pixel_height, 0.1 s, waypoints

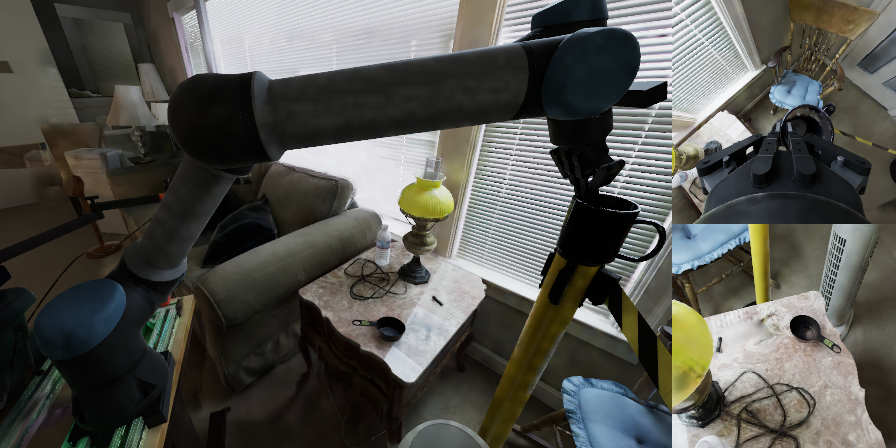R 437 167 446, 45 89 -2, -4 0 -100, 8. Camera 732, 0 45 89, 100 0 0

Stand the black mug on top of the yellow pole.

R586194565500500501496
